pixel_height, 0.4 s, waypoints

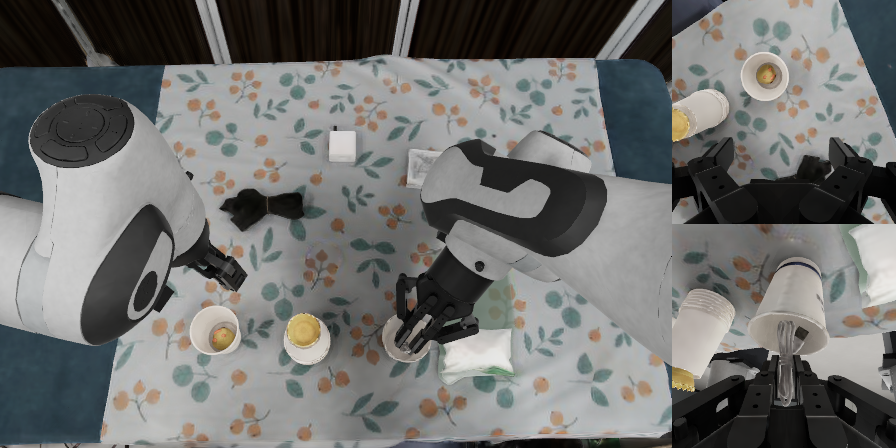R 107 724 106, -46 69 -56, 85 16 -50, 12. L -175 628 187, 0 100 0, -87 0 50, 85. Camera 837, 0 93 36, 100 0 0

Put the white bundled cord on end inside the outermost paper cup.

R409335096499500497488 L201265209500500500501
